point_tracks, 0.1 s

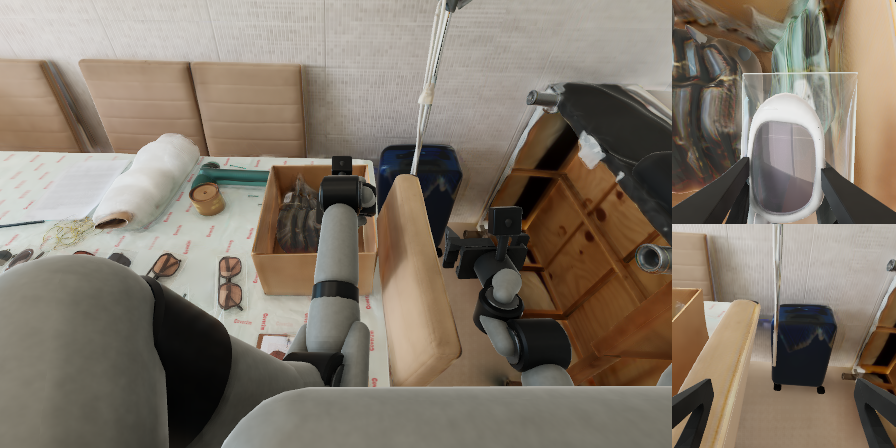R 257 14 622, -1 -58 82, 100 -4 -2, 89. L 11 -23 762, -1 9 100, 100 1 1, 36. Base. Camera 683, 0 -70 -72
0: (498.8, 277.0, 0.524)
1: (443.5, 232.7, 0.623)
2: (502.2, 230.6, 0.621)
10: (341.9, 206.5, 0.642)
11: (352.9, 214.3, 0.762)
12: (328.4, 214.0, 0.762)
base: (0.000, 0.000, 0.000)

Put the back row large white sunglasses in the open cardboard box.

0: (498.8, 277.1, 0.524)
1: (443.6, 232.8, 0.623)
2: (502.2, 230.7, 0.621)
10: (342.7, 218.8, 0.666)
11: (352.7, 224.5, 0.785)
12: (330.2, 224.4, 0.785)
